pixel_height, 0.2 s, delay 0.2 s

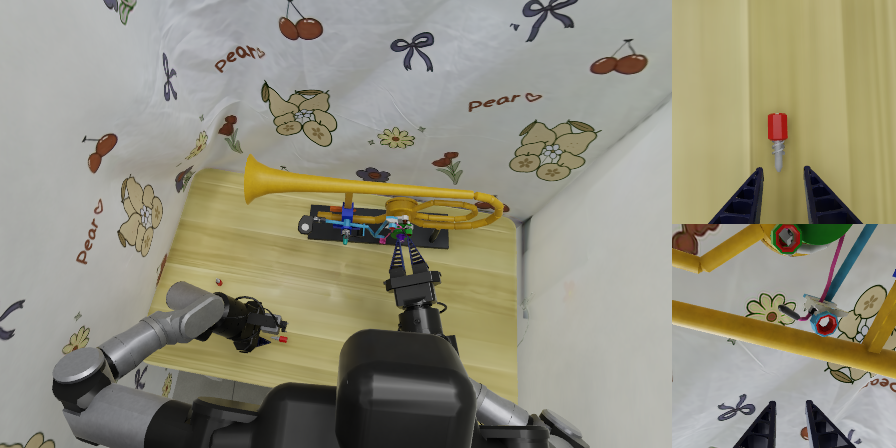R 169 1002 411, -10 -2 99, -94 34 -9, 20. L -154 1243 244, 50 86 -8, -17 1 -99, 28. Camera 1292, 1 91 41, 100 -1 0

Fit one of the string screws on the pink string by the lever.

R404241290500500500501 L269337046499501501501
